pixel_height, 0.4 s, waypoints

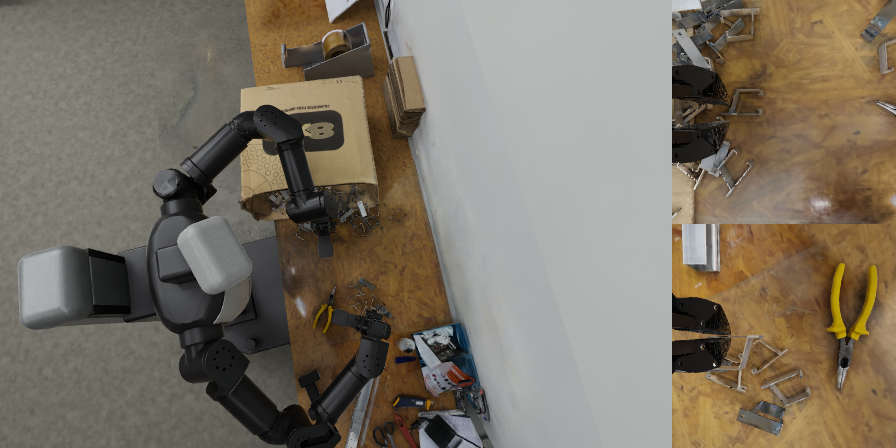R 114 1307 -27, 3 99 10, 26 -10 96, 2. L -47 1293 293, 1 100 0, -99 1 -10, 17. Camera 1377, 0 97 24, 100 0 0

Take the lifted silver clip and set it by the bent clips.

R373325055488500503498 L325232080500499500499
